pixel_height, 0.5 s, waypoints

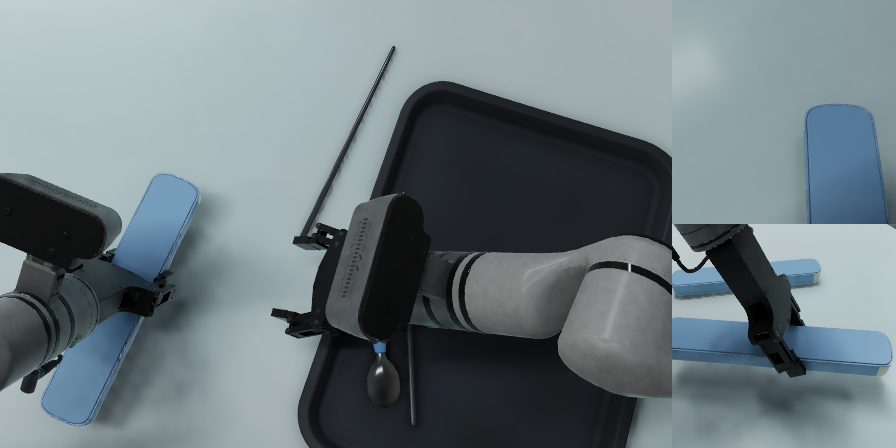R -33 734 138, -66 73 18, 27 0 96, 64. L -190 765 151, 17 91 39, 92 0 -39, 50. Camera 826, 0 97 25, 100 0 0

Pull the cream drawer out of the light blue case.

R269282076501496502500 L109267062500541500458
